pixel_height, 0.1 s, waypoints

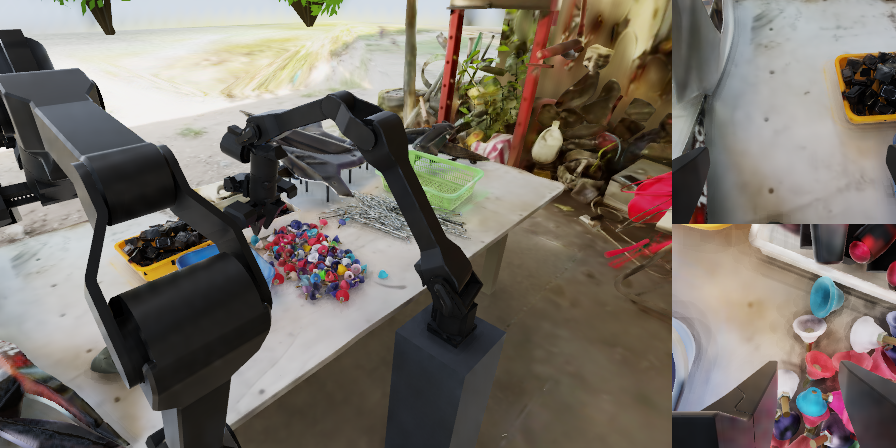R -170 456 804, -15 98 9, 51 -1 86, 29. L -367 237 483, -52 65 55, 73 0 68, 86. Camera 518, 0 48 87, 100 0 0

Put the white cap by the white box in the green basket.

R260230052500500500501 L059204282500500500500
